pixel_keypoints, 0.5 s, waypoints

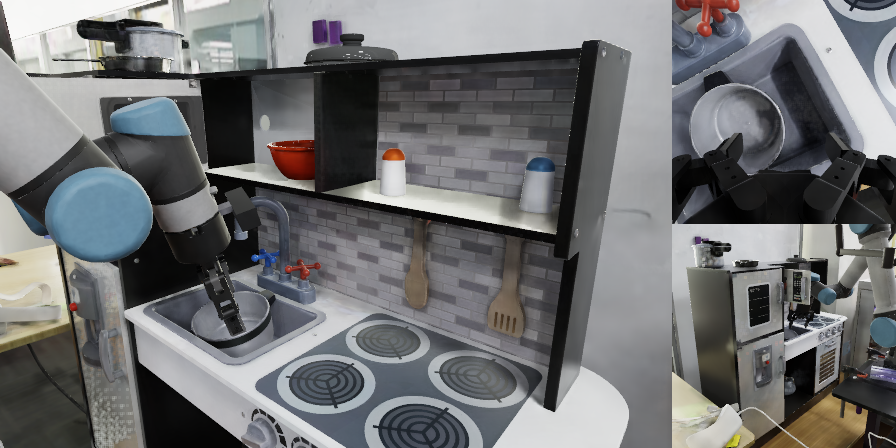R -150 126 649, 23 86 46, 37 36 -86, 85. Camera 328, 0 -96 -27

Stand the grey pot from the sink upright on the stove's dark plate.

R364529502388608502401665502
